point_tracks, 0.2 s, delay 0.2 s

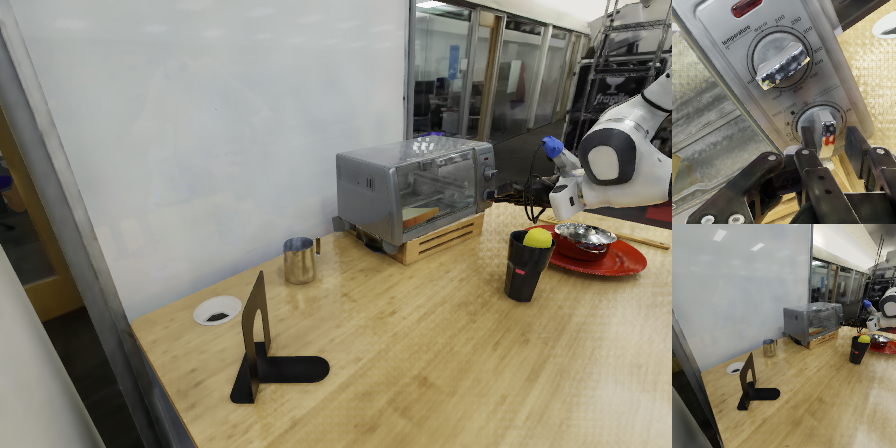R 429 -73 878, -53 2 85, 82 27 51, 29. Camera 419, -3 -91 -41
0: (542.6, 192.7, 0.776)
1: (489.8, 194.2, 0.865)
2: (500.1, 199.8, 0.890)

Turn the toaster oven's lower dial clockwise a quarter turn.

0: (546.4, 191.7, 0.770)
1: (492.4, 192.9, 0.857)
2: (503.0, 199.3, 0.884)
